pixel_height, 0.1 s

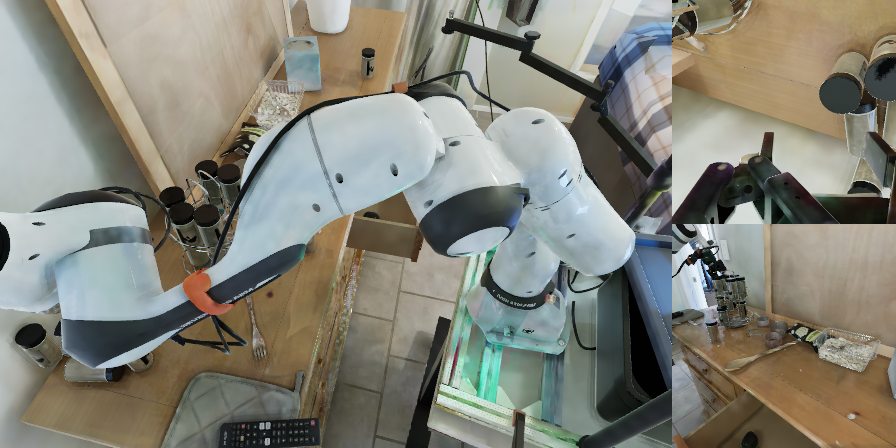R -385 605 359, -18 89 42, -12 40 -91, 68. Camera 1074, 0 77 64, 100 0 0

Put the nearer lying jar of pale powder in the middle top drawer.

R083354411508488508501
